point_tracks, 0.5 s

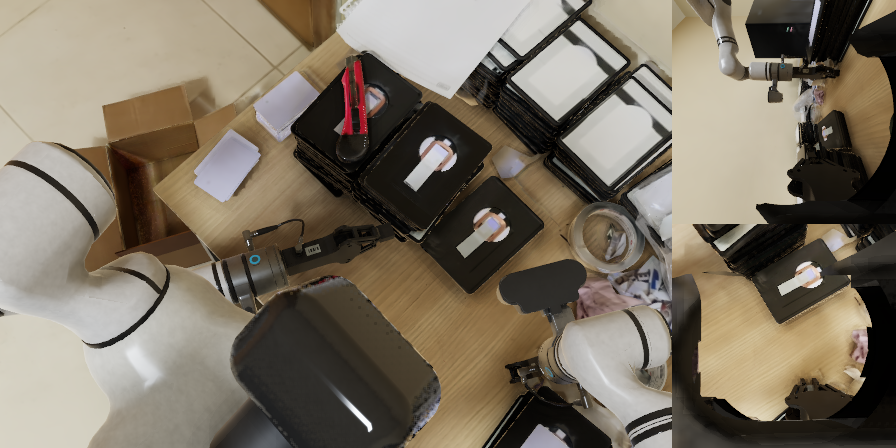R 261 196 987, -1 27 96, 97 -23 7, 16. L 65 10 928, 95 -29 10, 0 32 95, 0. Camera 1011, 0 -31 -95
0: (556.6, 361.7, 0.871)
1: (517.3, 372.7, 0.985)
2: (542.6, 366.1, 0.988)
10: (296.4, 260.1, 0.916)
11: (386.5, 234.2, 0.937)
12: (387.6, 229.3, 0.918)

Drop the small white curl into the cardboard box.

0: (557.6, 361.9, 0.871)
1: (519.5, 373.1, 0.985)
2: (542.3, 367.3, 0.988)
